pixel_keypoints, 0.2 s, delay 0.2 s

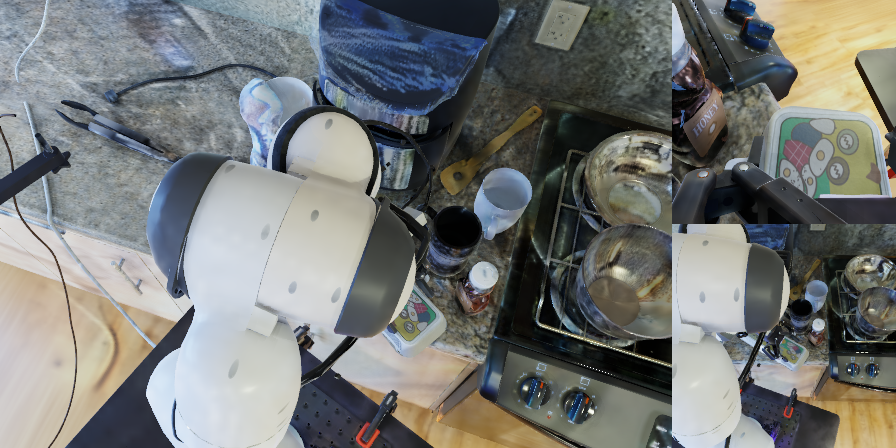R 133 155 1025, 57 78 25, -73 62 -30, 88. Camera 1040, 0 -43 -90

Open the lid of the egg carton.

R537556505598603506553668505
